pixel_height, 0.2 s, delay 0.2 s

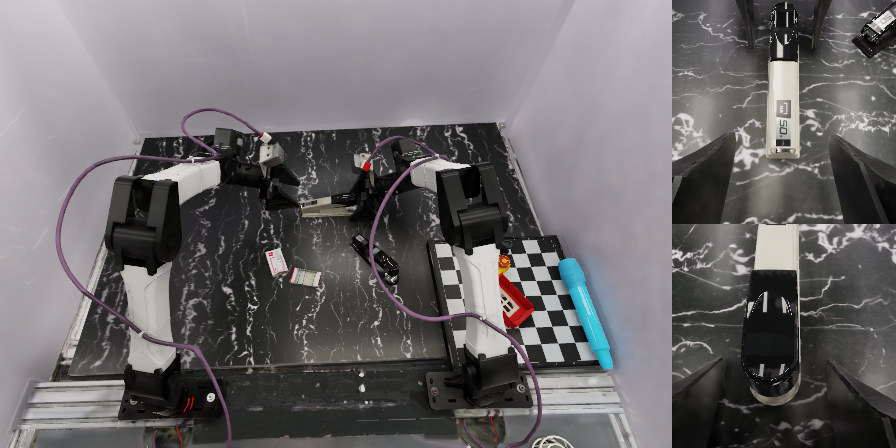R 23 815 589, -92 39 -5, -4 2 100, 68. L -118 747 585, 95 31 4, 5 -2 -100, 66. Camera 835, -2 84 55, 100 2 0

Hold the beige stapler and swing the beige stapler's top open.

R352206020499500501446 L295192087500500500501
